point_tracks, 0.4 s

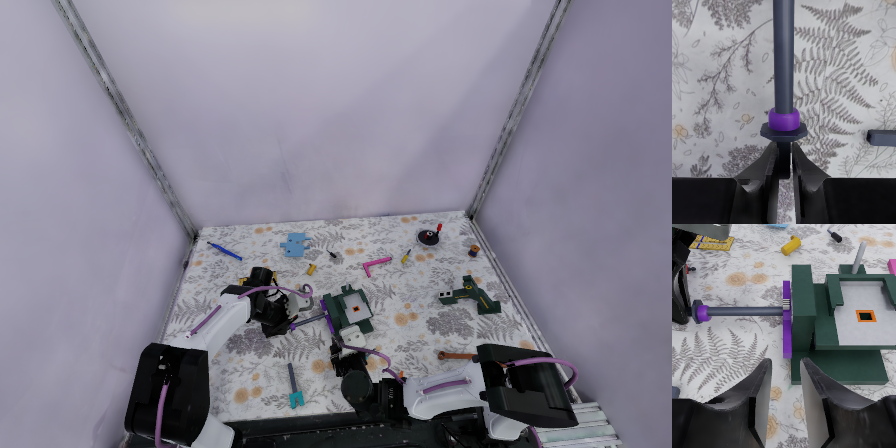R 5 298 758, -35 -57 74, 93 -27 23, 23. L -150 305 851, 49 48 73, 34 66 -67, 9. Camera 879, -2 -70 -72
0: (356.7, 384.2, 0.669)
1: (330.2, 342.0, 0.753)
2: (345.8, 335.9, 0.763)
10: (256.1, 318.8, 0.764)
11: (285.7, 333.4, 0.841)
12: (283.5, 324.5, 0.861)

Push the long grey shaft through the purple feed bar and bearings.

0: (356.6, 384.3, 0.669)
1: (330.0, 342.1, 0.753)
2: (345.6, 336.0, 0.763)
10: (260.4, 317.1, 0.766)
11: (289.2, 330.5, 0.846)
12: (287.6, 324.3, 0.859)
